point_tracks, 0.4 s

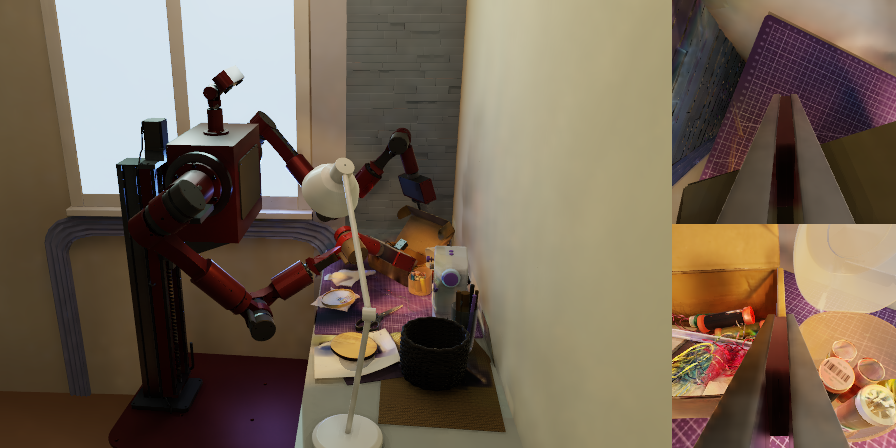R 233 119 1927, 73 30 62, 55 30 -78, 0. L 301 -25 2122, 31 89 34, 35 22 -91, 0. Camera 852, 0 -94 -34
0: (385.4, 252.2, 1.852)
1: (410.0, 261.7, 1.935)
2: (414.2, 263.9, 1.919)
10: (415.9, 184.2, 2.082)
11: (426.8, 217.3, 2.113)
12: (424.0, 216.0, 2.131)

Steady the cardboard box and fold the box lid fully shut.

0: (385.4, 252.2, 1.852)
1: (410.0, 261.7, 1.934)
2: (414.2, 264.0, 1.919)
10: (410.5, 181.8, 2.066)
11: (422.3, 214.9, 2.097)
12: (419.5, 213.6, 2.116)
